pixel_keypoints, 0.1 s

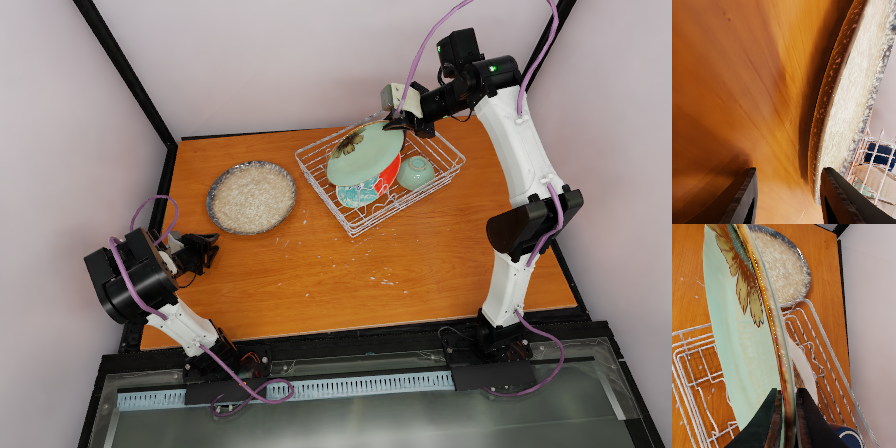R 113 -214 752, -72 15 68, -8 -99 13, 6. L -337 52 979, 39 -35 85, 18 -88 -44, 31. Camera 883, -3 -52 -86

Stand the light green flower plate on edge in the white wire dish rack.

R611318490563355504562342500 L344548492377509489377527489
